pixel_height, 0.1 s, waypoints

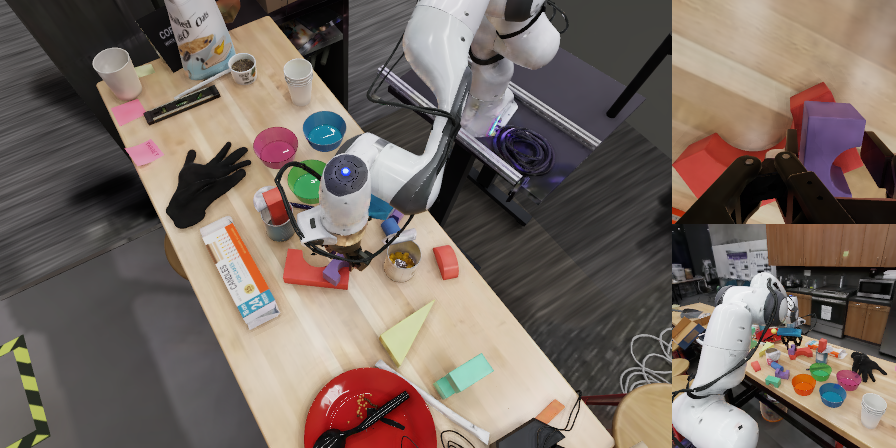R 8 895 372, -1 100 -1, 82 0 -57, 49. Camera 962, -1 89 46, 100 1 0

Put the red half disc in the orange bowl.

R355250123504492496499
